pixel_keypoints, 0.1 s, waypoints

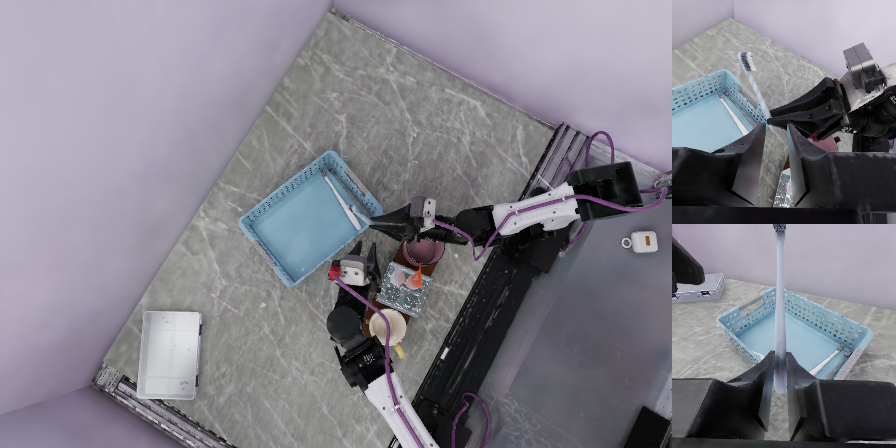R 87 -3 1070, -99 -14 -1, 14 -97 19, 13. L 60 47 975, 18 -94 30, 95 9 -29, 26. Camera 1233, 1 -17 -99

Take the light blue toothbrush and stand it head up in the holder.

R598504498545510479545496477 L520619497541532496519528495
